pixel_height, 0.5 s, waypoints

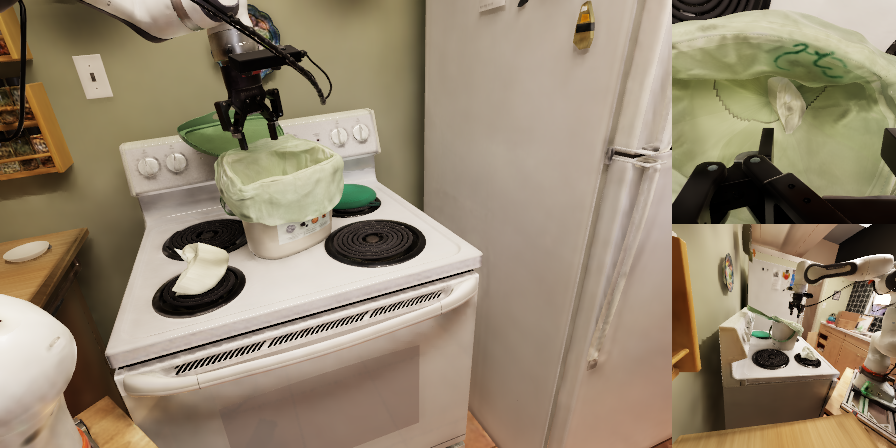R -179 169 809, 9 100 -2, -72 5 -69, 74. Camera 438, -4 42 91, 100 9 0

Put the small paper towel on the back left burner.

R270141266502497511501
